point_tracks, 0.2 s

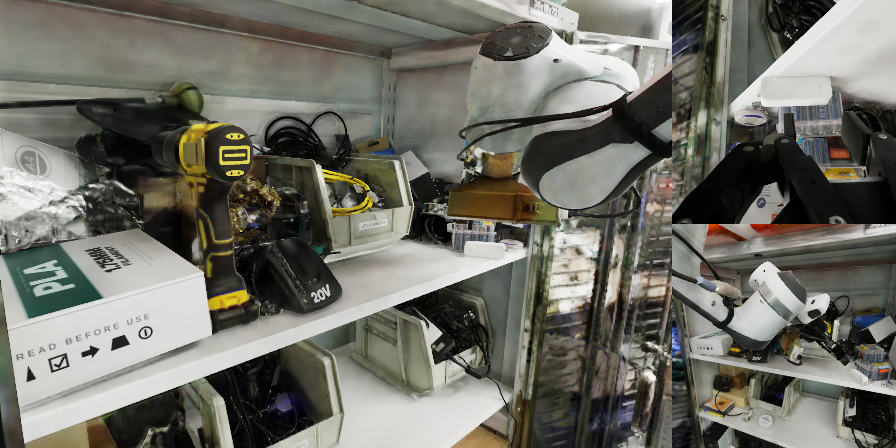R 247 -3 738, 18 56 81, -97 -6 25, 38. Camera 536, 2 -98 -20
0: (491.4, 176.2, 0.640)
1: (502.0, 223.5, 0.730)
2: (465.4, 221.4, 0.745)

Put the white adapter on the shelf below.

0: (496.3, 179.8, 0.636)
1: (507.4, 226.0, 0.727)
2: (470.6, 223.5, 0.743)
